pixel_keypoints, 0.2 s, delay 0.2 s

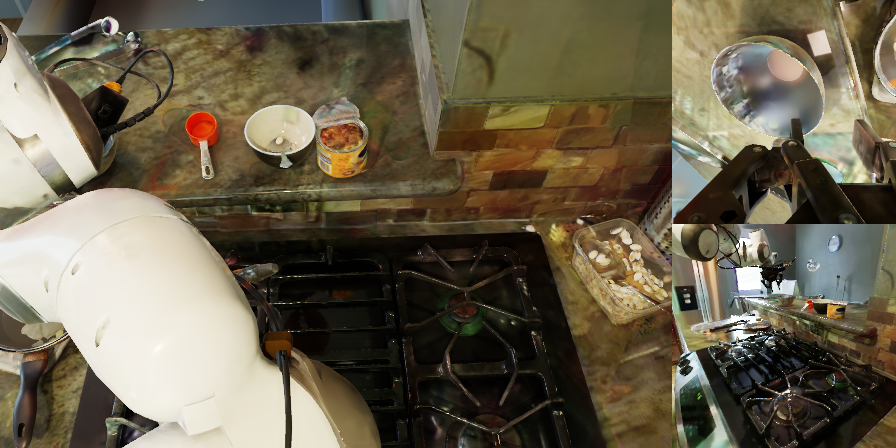R -416 -101 827, -26 16 95, -36 90 -25, 42. Camera 873, -1 -61 -79

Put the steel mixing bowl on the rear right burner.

R198370541228378536206436535
